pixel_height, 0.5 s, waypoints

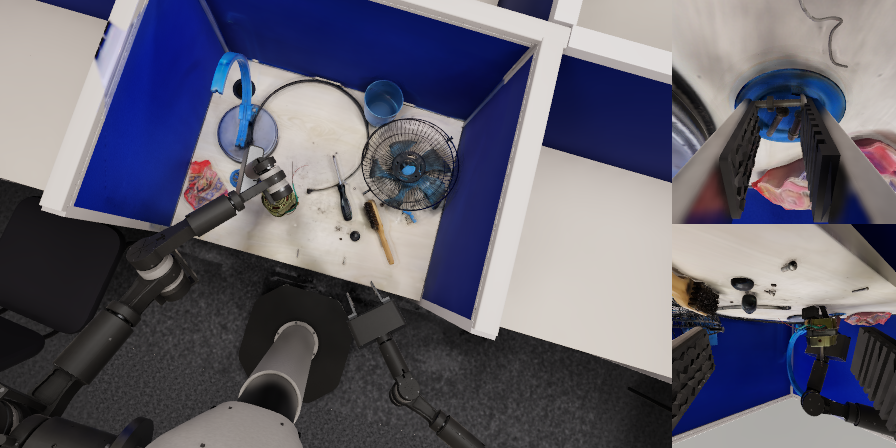R 77 1140 -93, -39 40 83, -90 1 -43, 70. L -288 1202 257, -42 91 9, -19 1 -98, 21. Camera 1228, 0 100 9, 100 0 0

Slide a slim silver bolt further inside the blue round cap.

R359292089500499501501 L243178022499501500489
